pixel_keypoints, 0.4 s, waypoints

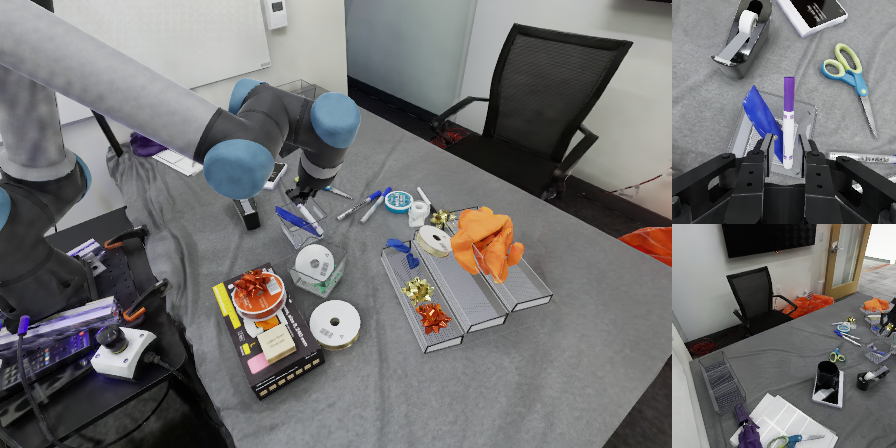R -64 -66 781, -23 33 92, 72 -57 38, 23. Camera 624, -6 -73 -68

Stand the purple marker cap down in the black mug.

R476445609462483595475469593
